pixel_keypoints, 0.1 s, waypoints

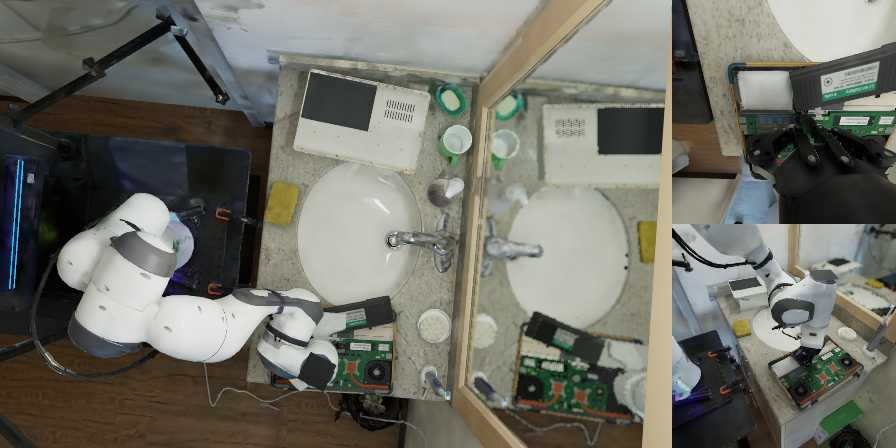R -40 320 1447, -1 5 100, 100 6 0, 19. Camera 1512, 0 -5 -100

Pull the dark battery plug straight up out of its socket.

R485691504482678503489679503
